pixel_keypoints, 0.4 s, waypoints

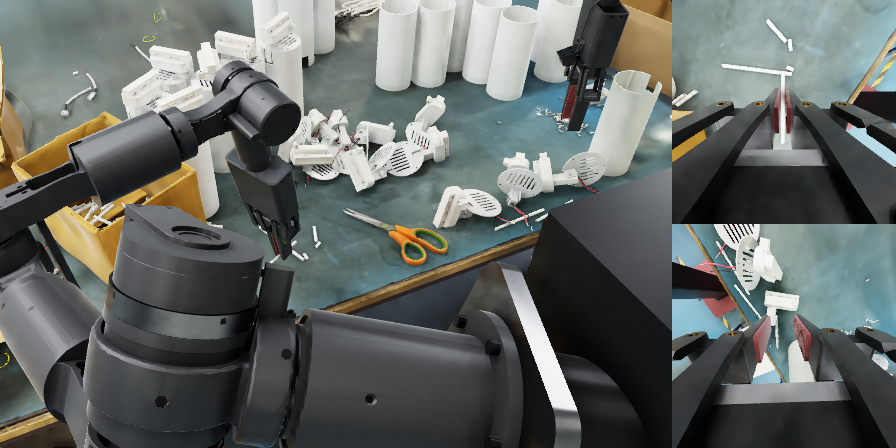R 434 -197 1164, -1 74 67, -2 -67 74, 31. L -89 40 1055, 9 58 81, 79 45 -41, 5. Camera 817, 0 -72 -69

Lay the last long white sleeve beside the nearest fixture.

R752252500739353498730329502 L542457509541517519533505515
